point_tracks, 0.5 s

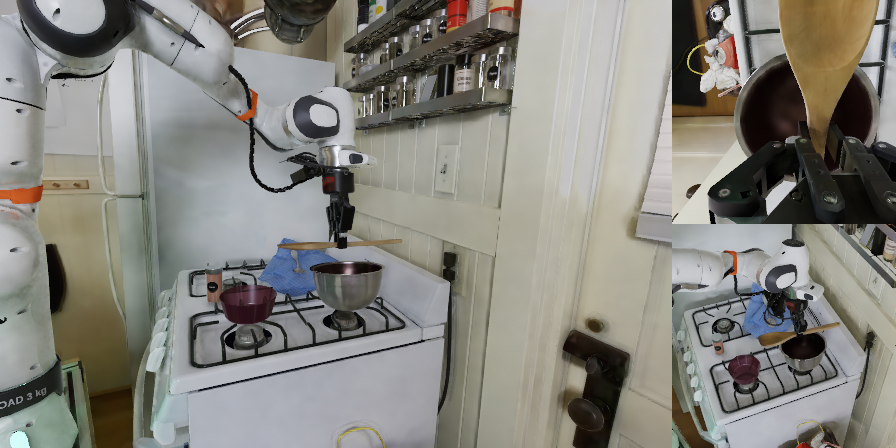R 10 44 790, 3 100 5, -32 -3 95, 21. Camera 358, 3 -98 -18
0: (338.8, 191.3, 0.785)
1: (343.4, 243.6, 0.771)
2: (337.5, 242.1, 0.810)

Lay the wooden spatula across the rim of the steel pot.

0: (346.6, 208.3, 0.796)
1: (349.0, 259.7, 0.789)
2: (345.6, 258.7, 0.808)
